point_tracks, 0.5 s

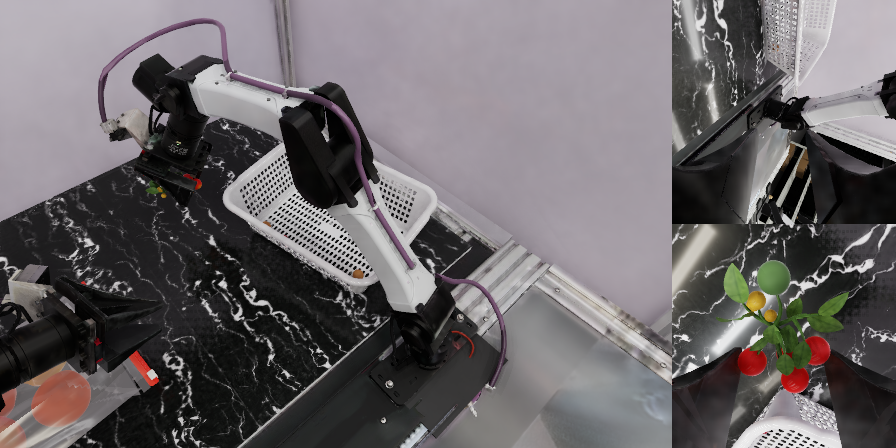R -284 -71 816, -48 53 69, 8 -76 64, 65. L -247 121 564, 53 -29 80, 24 -85 -47, 40. Camera 698, 0 -64 -77
0: (203.1, 144.6, 0.733)
1: (179.1, 202.9, 0.789)
2: (192.6, 171.1, 0.843)
10: (50.8, 367.5, 0.468)
11: (148.5, 299.0, 0.550)
12: (146.9, 333.5, 0.578)

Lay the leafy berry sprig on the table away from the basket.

0: (195.2, 160.7, 0.785)
1: (176.6, 209.2, 0.851)
2: (185.3, 187.4, 0.889)
10: (50.8, 367.5, 0.468)
11: (148.6, 298.9, 0.550)
12: (146.9, 333.6, 0.578)
